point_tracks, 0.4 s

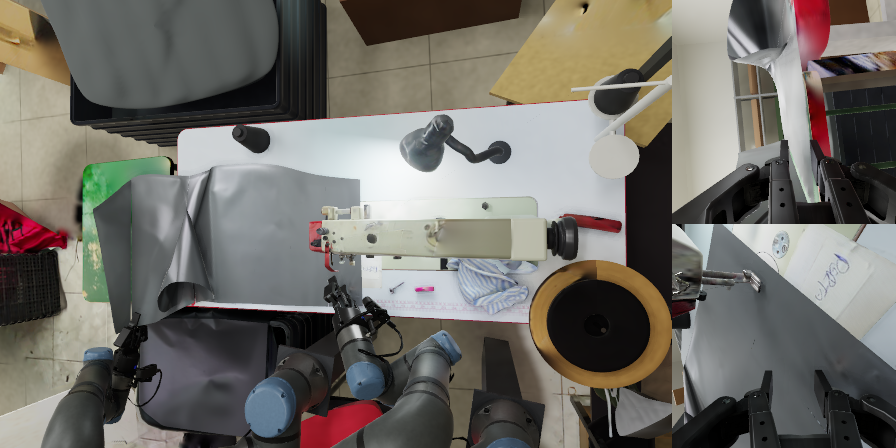R 5 159 1237, -19 -58 79, 59 57 56, 40. L -592 277 1430, 29 -96 0, 20 6 98, 21. Camera 1218, -29 -2 -96
0: (347.6, 319.2, 1.142)
1: (330.9, 279.3, 1.220)
2: (344.5, 290.8, 1.254)
10: (127.3, 354.4, 1.429)
11: (143.1, 315.3, 1.450)
12: (134.8, 317.0, 1.410)

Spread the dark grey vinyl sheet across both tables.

10: (125.0, 354.3, 1.441)
11: (142.7, 315.2, 1.471)
12: (129.9, 317.7, 1.411)
